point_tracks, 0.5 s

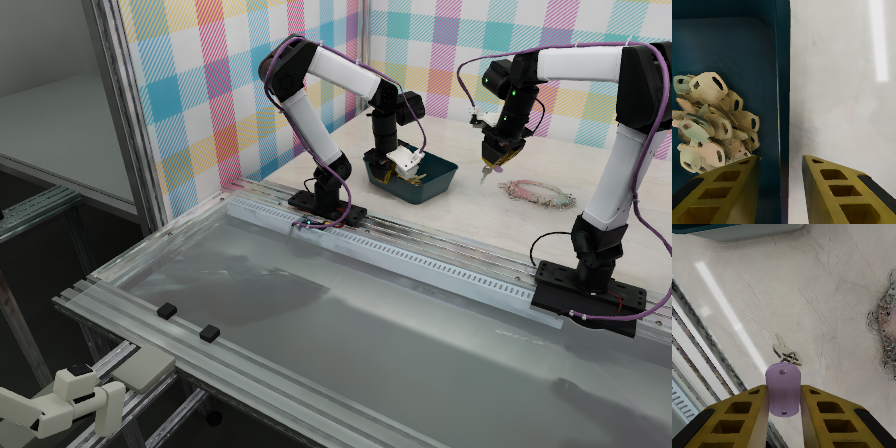R 370 -142 1138, -10 73 68, 84 -31 46, 20. L 140 -124 1292, 14 75 65, -75 51 -42, 27. Camera 661, 0 -84 -55
0: (513.8, 117.8, 1.056)
1: (489.7, 165.1, 1.129)
2: (501.5, 160.8, 1.147)
10: (385.6, 137.7, 1.214)
11: (382.9, 181.2, 1.282)
12: (395.4, 172.7, 1.302)

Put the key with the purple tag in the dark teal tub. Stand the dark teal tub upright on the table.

0: (475.6, 109.5, 1.106)
1: (452.7, 150.0, 1.191)
2: (458.6, 148.1, 1.201)
10: (369.5, 106.4, 1.182)
11: (367.2, 153.0, 1.249)
12: (376.8, 143.5, 1.276)
